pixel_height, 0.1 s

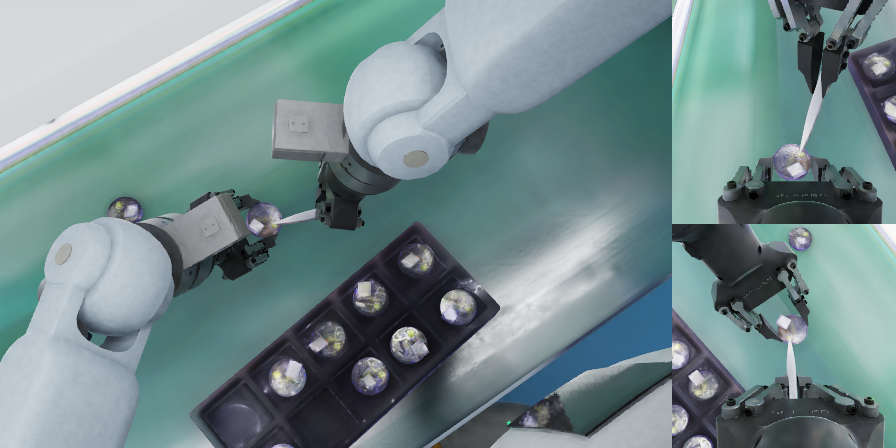R -17 852 310, -24 97 7, 2 -7 100, 9. L -83 906 318, 34 82 45, 48 27 -84, 41. Camera 967, 0 94 33, 100 0 0

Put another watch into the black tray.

R321211114500500500491 L264220061500500500486
